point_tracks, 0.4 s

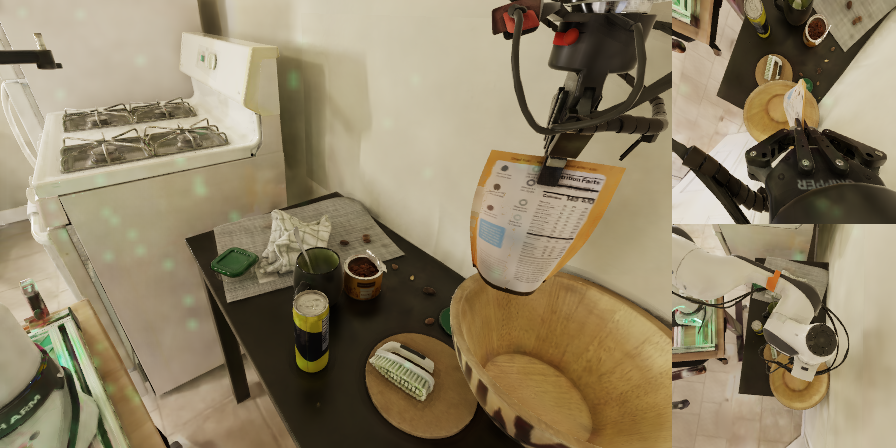R 257 -60 396, -1 85 52, 41 -47 78, 4. Camera 522, 2 -84 -54
0: (589.5, 63.6, 0.334)
1: (550.0, 177.6, 0.387)
2: (548.0, 170.4, 0.406)

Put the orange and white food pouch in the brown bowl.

0: (659.3, 102.5, 0.318)
1: (604.5, 214.0, 0.375)
2: (602.3, 206.3, 0.390)
